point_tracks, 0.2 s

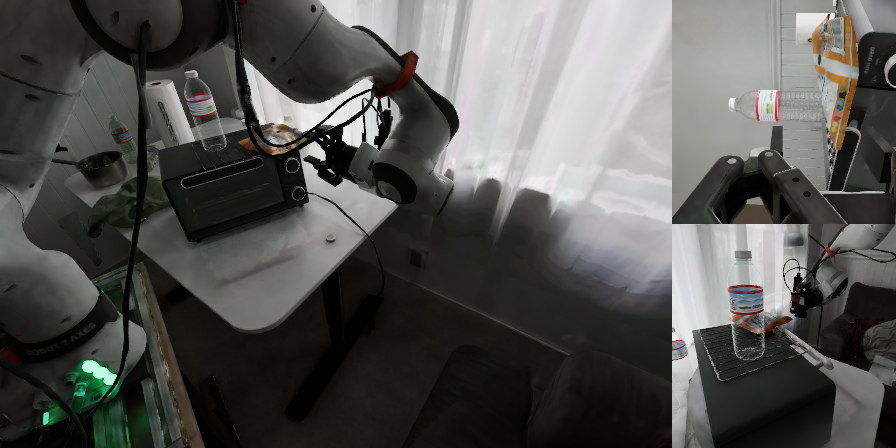R -67 -183 735, -79 -41 46, 0 75 67, 60. Camera 565, -7 -78 -63
0: (348.9, 162.7, 0.680)
1: (306.8, 130.7, 0.708)
2: (308.9, 161.4, 0.762)

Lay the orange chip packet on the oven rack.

done
